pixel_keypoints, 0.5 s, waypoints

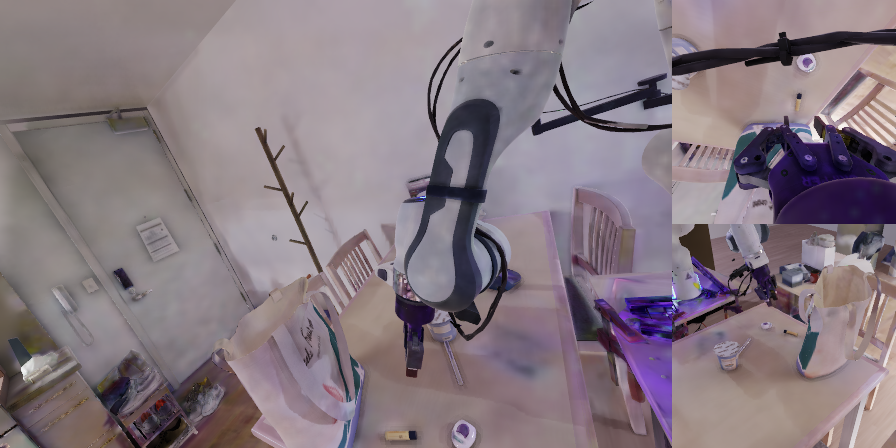R 156 286 554, 2 96 28, -21 28 -94, 48. Camera 617, -37 -90 -23

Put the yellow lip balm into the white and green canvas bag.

R574729523566772523567815537
